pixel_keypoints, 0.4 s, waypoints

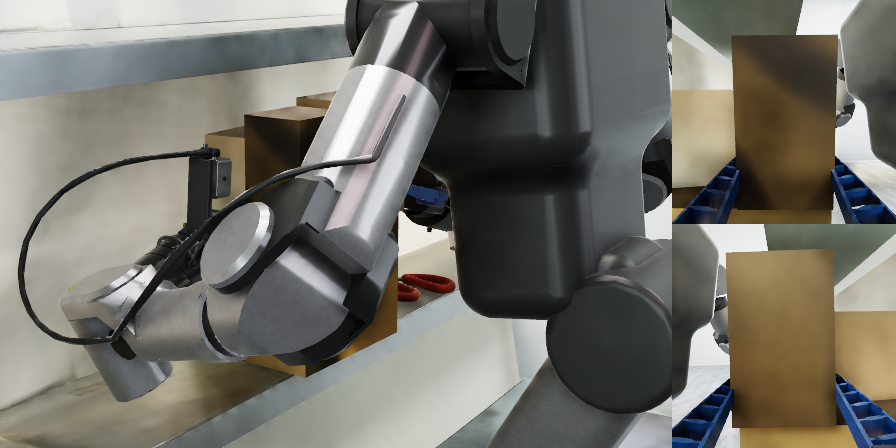R 40 -53 1378, -55 -12 -83, -81 -14 56, 87. L -62 -21 1236, 55 -49 68, 82 13 -56, 74. Camera 466, 0 -97 -23

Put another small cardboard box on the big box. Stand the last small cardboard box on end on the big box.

R573460498560448499496435497 L384554502479483503419469501
